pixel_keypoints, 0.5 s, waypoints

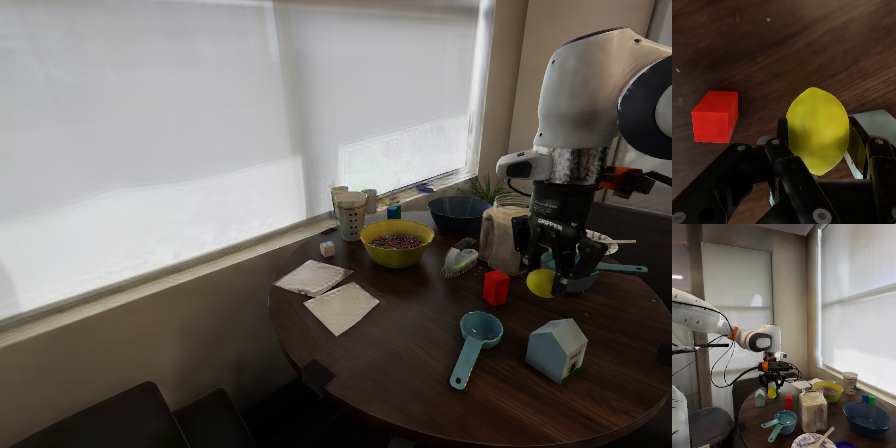R 335 92 525, 8 92 37, 31 33 -89, 46. Camera 407, -8 -92 -39

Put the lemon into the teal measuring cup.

R691512512644606439656620506
